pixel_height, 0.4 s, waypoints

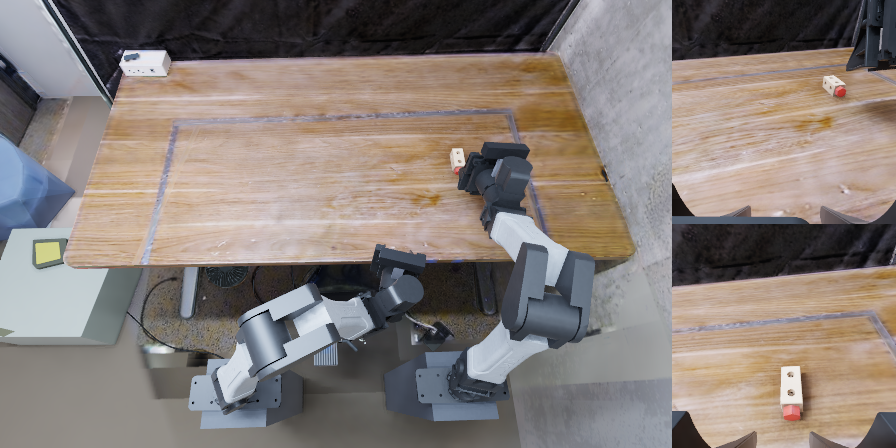R 336 799 521, -4 39 92, 100 10 0, 45. L 143 849 326, 23 22 95, 97 1 -24, 60. Camera 892, -1 90 43, 100 1 0

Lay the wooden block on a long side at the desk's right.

R471173092500501500499 L397252042500500500501
